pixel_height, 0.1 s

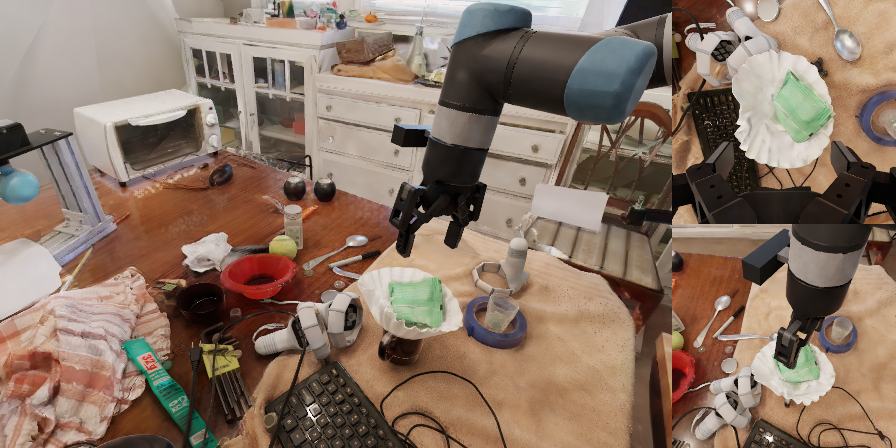R 140 320 438, -12 98 -12, 87 17 47, 85. Camera 552, 1 54 84, 100 -2 0

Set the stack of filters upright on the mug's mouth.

done
